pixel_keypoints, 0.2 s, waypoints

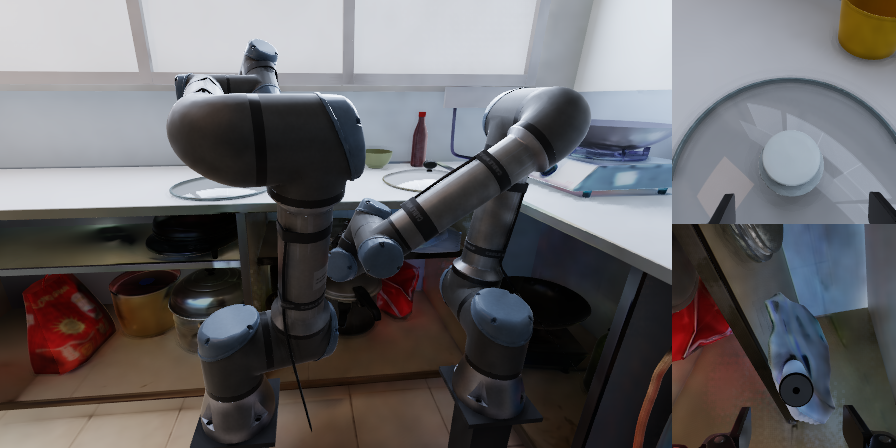R 149 73 1019, 46 -6 88, 26 -94 -20, 65. L -315 -233 1011, -46 56 69, 71 -25 66, 88. Camera 935, 0 -94 -35

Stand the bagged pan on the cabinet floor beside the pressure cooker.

R535544512547553507553518509 L410331482413376481384381486
